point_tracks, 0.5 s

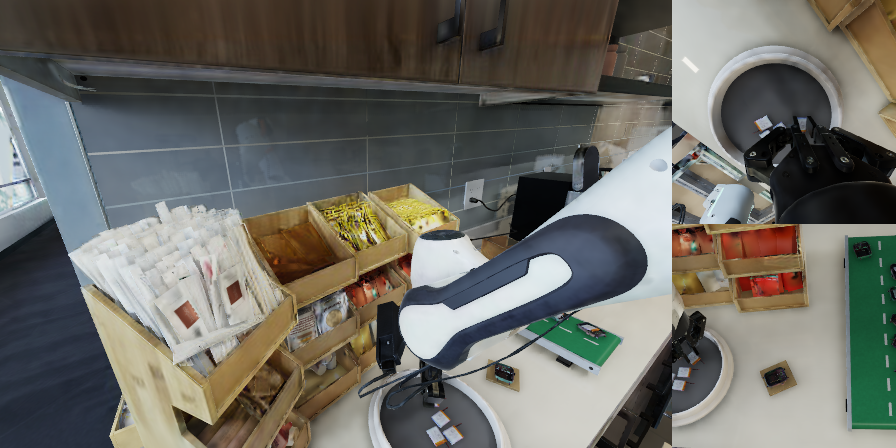R 182 341 534, 4 95 32, 18 -32 93, 21. Camera 528, -4 -95 -32
0: (432.0, 347.2, 0.496)
1: (429.1, 405.4, 0.515)
2: (426.1, 386.5, 0.553)

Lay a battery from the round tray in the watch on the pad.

0: (433.9, 326.6, 0.480)
1: (430.1, 382.6, 0.509)
2: (428.6, 373.7, 0.528)
